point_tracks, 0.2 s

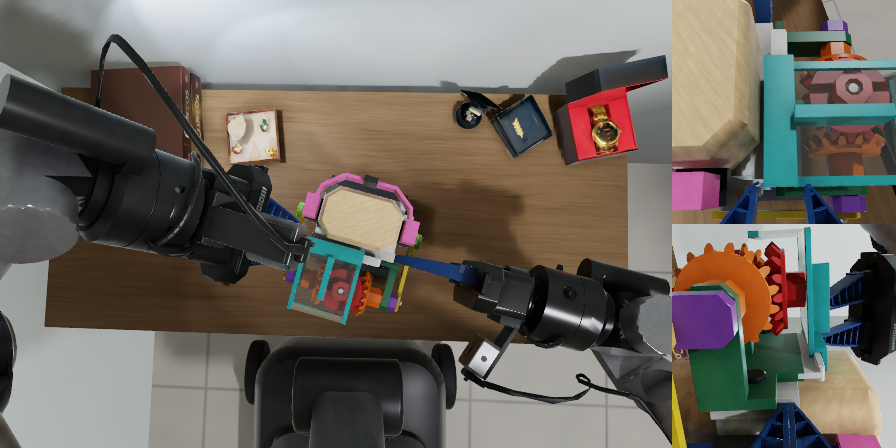R 85 44 564, -96 -27 5, -4 -6 -100, 0. L -50 18 538, 65 21 73, -27 96 -4, 23. Camera 858, -4 -6 -100
0: (502.5, 286.9, 0.558)
1: (404.9, 259.9, 0.574)
2: (406.7, 260.2, 0.554)
10: (204.8, 217.2, 0.451)
11: (288.4, 257.5, 0.538)
12: (298.3, 222.0, 0.539)

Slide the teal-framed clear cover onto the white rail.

0: (502.6, 286.8, 0.557)
1: (405.0, 259.9, 0.574)
2: (406.8, 260.2, 0.554)
10: (197.3, 215.2, 0.451)
11: (284.3, 248.1, 0.538)
12: (289.9, 228.0, 0.539)
